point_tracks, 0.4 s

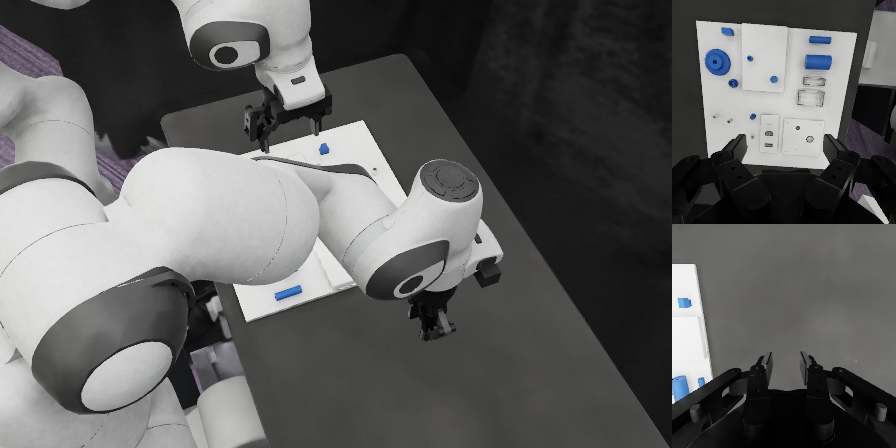R 129 145 1078, 0 59 81, 36 75 -55, 32. L -78 -146 1236, 1 58 82, -91 35 -24, 85. Camera 1140, 0 -59 -80
0: (430.5, 277.9, 0.981)
1: (414.6, 306.5, 1.092)
2: (429.6, 335.2, 1.063)
10: (285.9, 87.9, 1.138)
11: (261.9, 149.0, 1.224)
12: (318.2, 129.3, 1.249)

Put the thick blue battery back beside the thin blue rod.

0: (430.5, 277.9, 0.981)
1: (414.6, 306.6, 1.092)
2: (429.5, 335.1, 1.063)
10: (281.6, 86.0, 1.131)
11: (257.1, 147.6, 1.216)
12: (314.5, 129.7, 1.240)
